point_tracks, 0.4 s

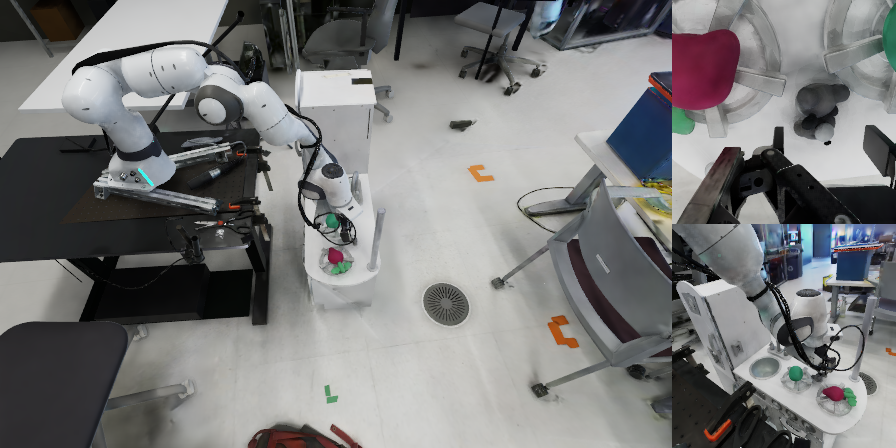R 54 37 1312, 19 60 78, 10 -80 60, 65. Camera 1137, -1 -60 -80
0: (344.5, 214.4, 1.219)
1: (348.7, 242.1, 1.286)
2: (350.2, 224.7, 1.337)

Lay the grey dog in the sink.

0: (345.5, 219.2, 1.248)
1: (349.5, 246.1, 1.315)
2: (351.8, 229.1, 1.365)
